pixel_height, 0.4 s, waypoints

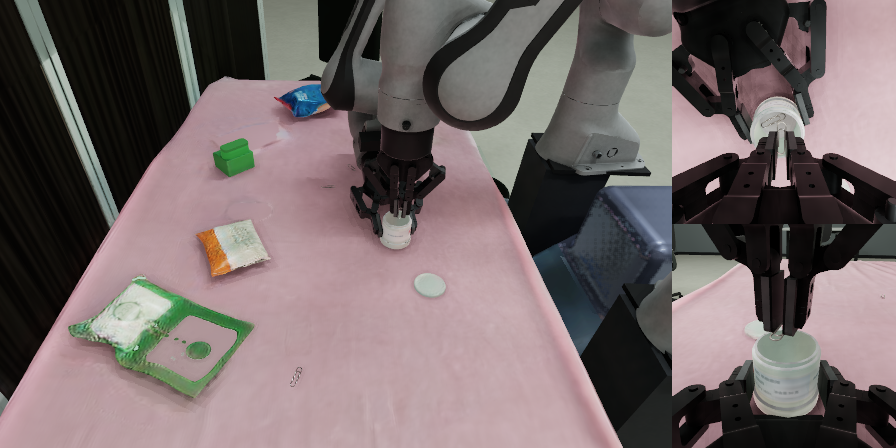R 103 482 579, 13 29 -95, -99 1 -13, 47. L 107 427 565, 3 100 1, 98 -2 -21, 7. Camera 507, 0 64 77, 100 0 0

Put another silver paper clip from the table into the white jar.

R395226026500500500460 L401204082499499502493
